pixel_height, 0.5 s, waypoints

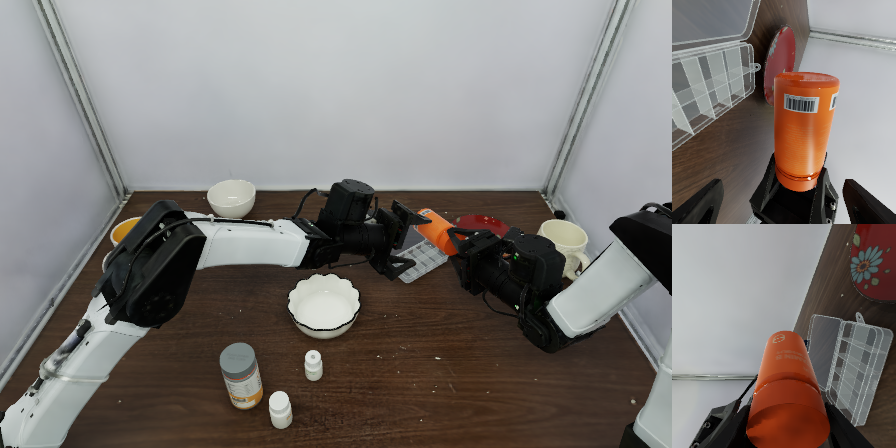R 224 533 593, -42 15 89, 21 98 -6, 50. L 153 532 600, 87 36 35, 26 -92 29, 85. Camera 648, 0 63 78, 100 0 0

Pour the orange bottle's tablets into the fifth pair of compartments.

R455241122503501501458 L417242114500500500501
